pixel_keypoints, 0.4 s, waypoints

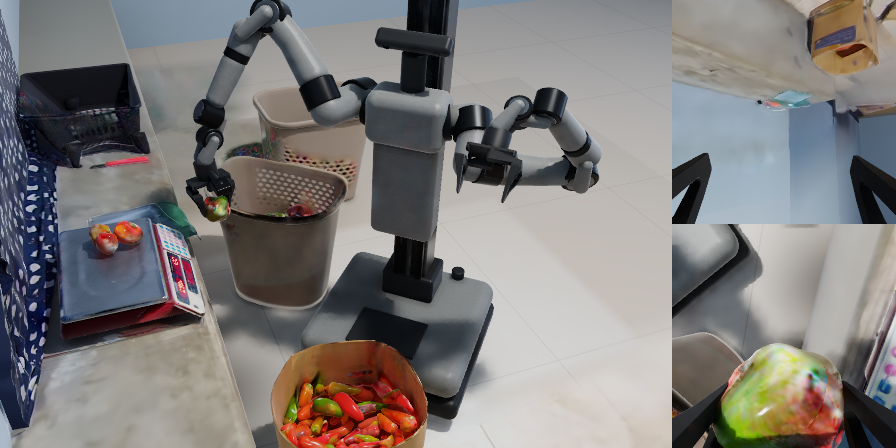R -315 -40 1857, 15 88 44, -84 35 -41, 66. L 294 -65 1438, -31 92 -22, 91 22 -35, 89. Base. Camera 1594, 0 -83 -56

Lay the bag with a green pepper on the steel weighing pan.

R356416463372476468349490455 B500500500
